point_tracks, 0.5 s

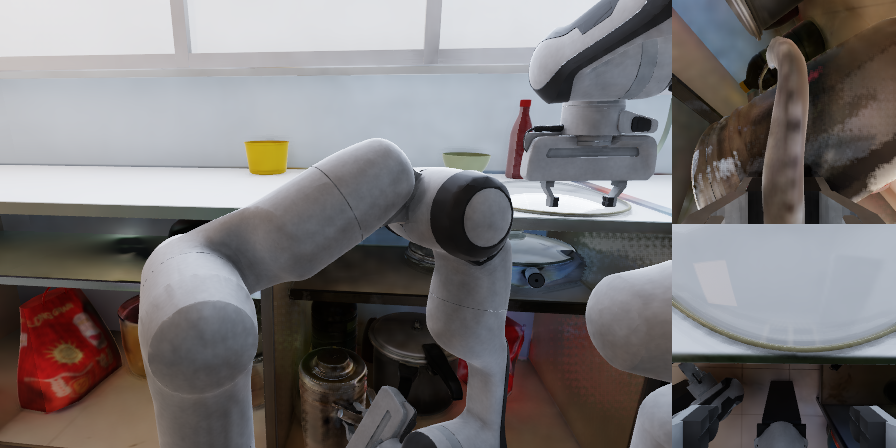R 422 -41 686, 2 97 24, 100 0 -10, 78. L 35 386 802, -48 -30 82, -51 86 1, 19. Camera 839, 0 -96 -26
0: (590.0, 128.8, 0.657)
1: (550.9, 200.4, 0.691)
2: (610.9, 200.4, 0.681)
10: (388.5, 462.9, 0.703)
11: (348.4, 424.1, 0.802)
12: (358.2, 407.5, 0.801)

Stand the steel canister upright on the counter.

10: (412.6, 398.6, 0.627)
11: (358.9, 361.6, 0.712)
12: (364.2, 351.6, 0.713)
